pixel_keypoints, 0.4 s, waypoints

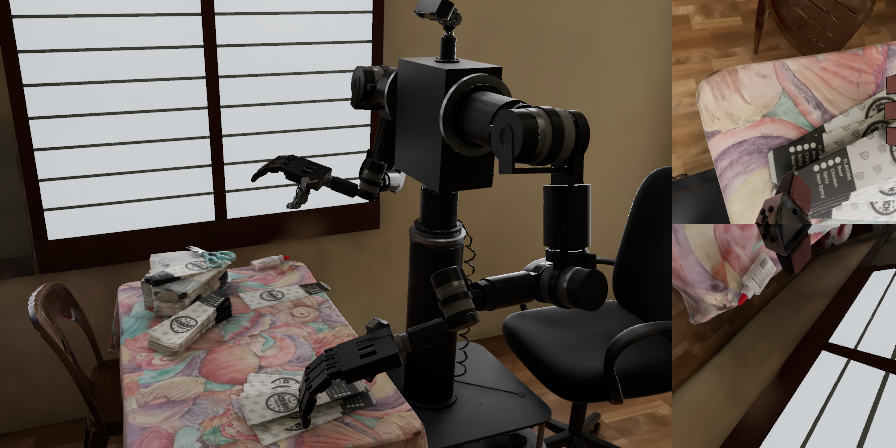R -179 -87 2334, -87 47 -18, -35 -32 88, 117, tips -37 84 167, 68 210 227, 65 238 202, 65 258 170. L 51 389 1539, -44 19 88, 52 -75 42, 117, tips -32 -92 164, 54 -217 211, 49 -243 186, 46 -261 153. Camera 957, 0 -94 -34

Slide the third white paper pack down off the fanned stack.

Rt500500499i500500500m500500500r499500500 L543740512532704510505773513t500500500i500500500m500500500r500500500
